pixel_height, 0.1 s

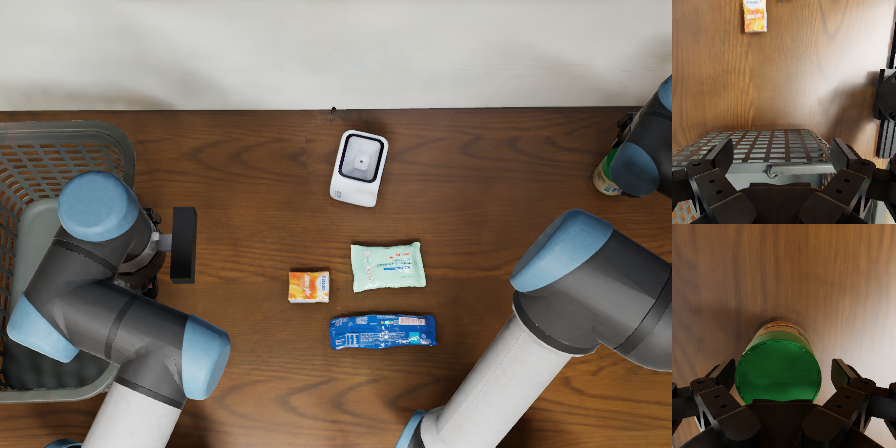R 527 1344 570, 0 100 0, 2 0 -100, 85. L -249 1054 284, 0 100 0, 2 0 -100, 85. Camera 1412, 0 95 32, 100 0 0

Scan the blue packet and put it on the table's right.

R624165083500500500499 L156277357500500500501
